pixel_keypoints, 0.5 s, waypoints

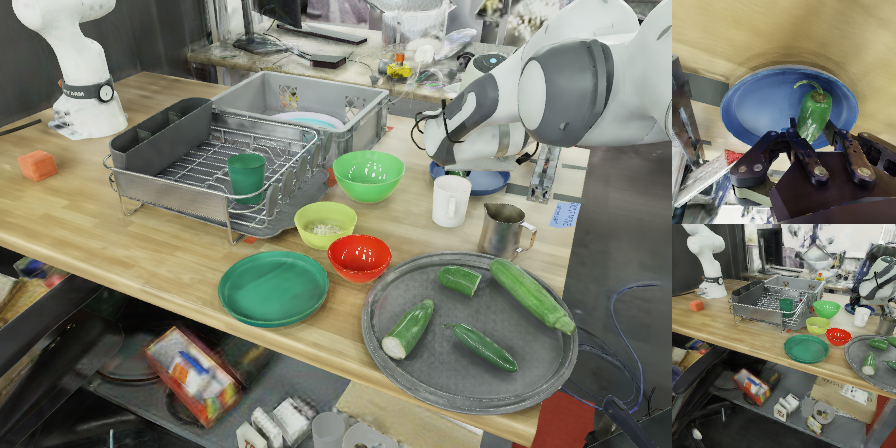R 278 -123 1204, 3 46 89, -100 -2 4, 42. Camera 602, 0 -83 -56

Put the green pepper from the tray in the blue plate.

R644331388648389399613390395
